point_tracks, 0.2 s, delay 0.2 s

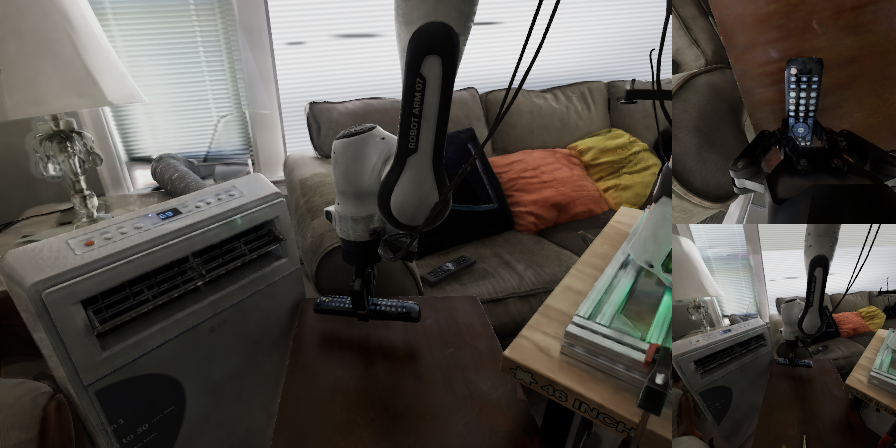R 59 164 731, 8 90 43, -25 44 -86, 50. Camera 524, -6 -90 -44
0: (362.9, 254.8, 0.679)
1: (369.4, 297.0, 0.761)
2: (362.8, 319.5, 0.701)

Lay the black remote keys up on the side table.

0: (355.9, 262.3, 0.688)
1: (359.3, 309.2, 0.753)
2: (356.1, 318.9, 0.728)
